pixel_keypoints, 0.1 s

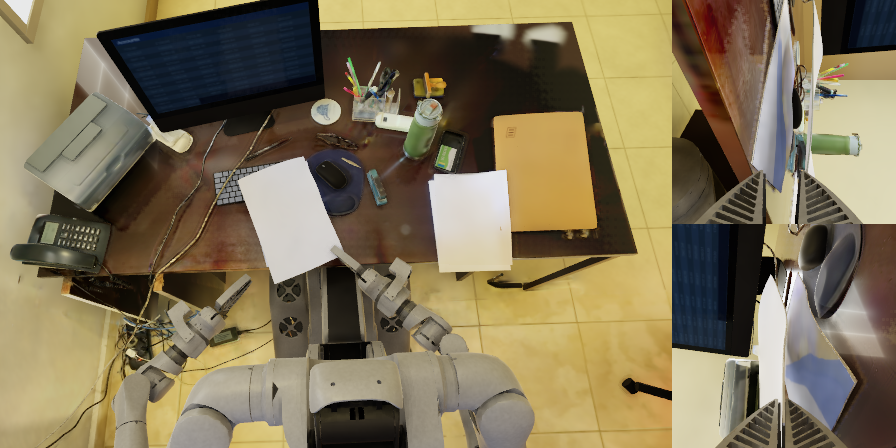R 0 76 1161, -72 -57 39, 21 36 91, 2. L -254 162 1164, 62 -69 39, 9 -43 -90, 25. Camera 1200, 0 -33 -95

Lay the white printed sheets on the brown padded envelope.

R533581491500539495501542489 L379635500410581497411590503
